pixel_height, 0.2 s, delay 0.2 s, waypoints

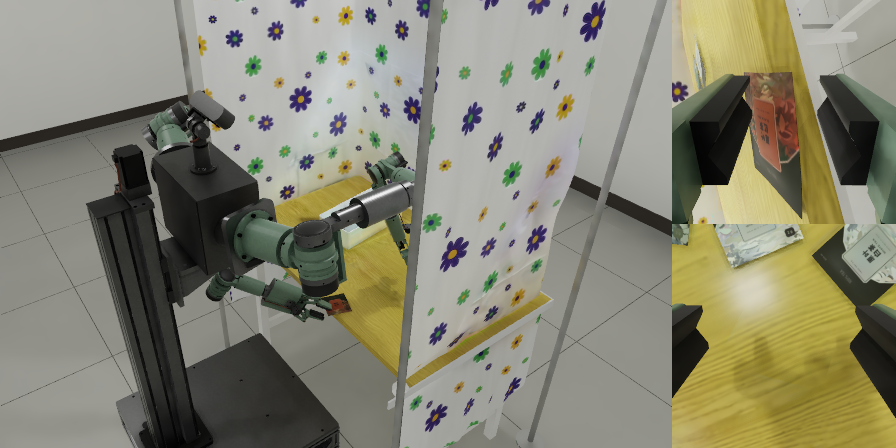R 225 1172 1534, 33 94 6, 21 -1 -98, 68. L -39 1279 1383, 87 49 8, -49 87 -5, 34. Camera 1293, 0 56 83, 100 0 0

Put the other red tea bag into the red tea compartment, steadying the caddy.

R405255121500500500502 L327312009500500500468
